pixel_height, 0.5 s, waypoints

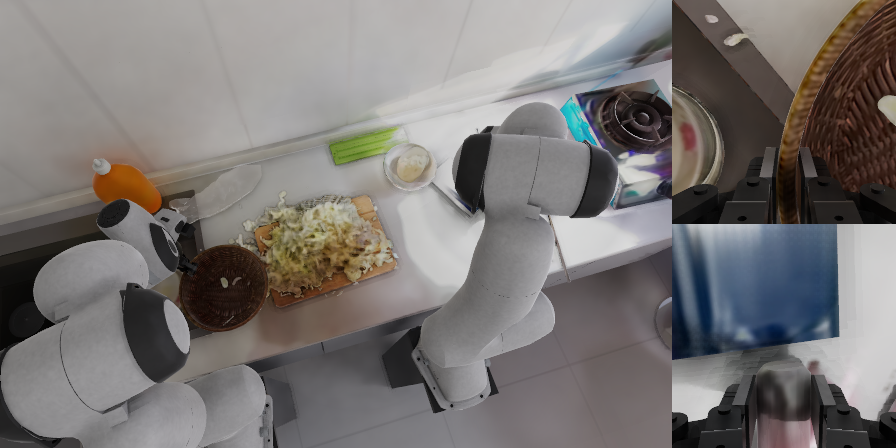R 464 1142 526, 3 100 -6, 81 0 59, 26. L -388 1084 313, 13 99 -6, 91 -15 -40, 9. Camera 1372, 0 93 38, 100 0 0

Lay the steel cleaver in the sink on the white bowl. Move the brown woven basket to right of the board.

R513177337502548500474 L213250411502500503491
